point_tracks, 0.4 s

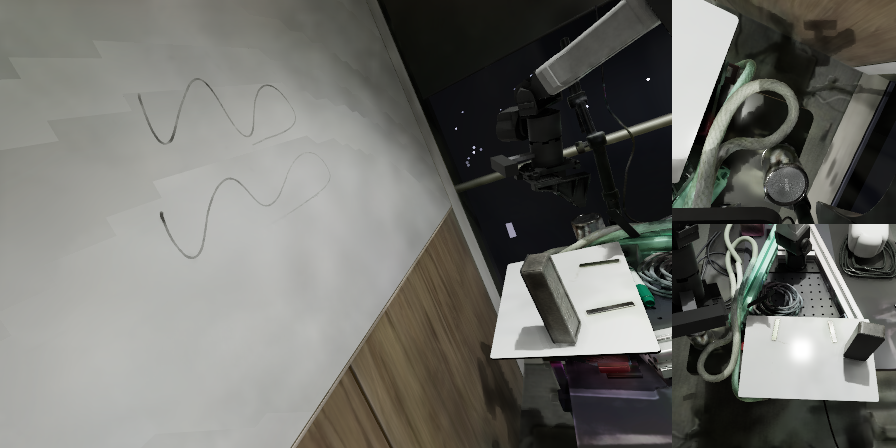R 516 -59 712, 30 90 33, 11 -38 92, 65. Camera 413, -44 -88 -16
0: (569.3, 143.2, 0.672)
1: (584.1, 203.2, 0.673)
2: (562.5, 191.4, 0.751)

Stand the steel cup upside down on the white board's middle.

0: (569.4, 147.9, 0.691)
1: (588.8, 205.0, 0.687)
2: (565.6, 194.5, 0.766)
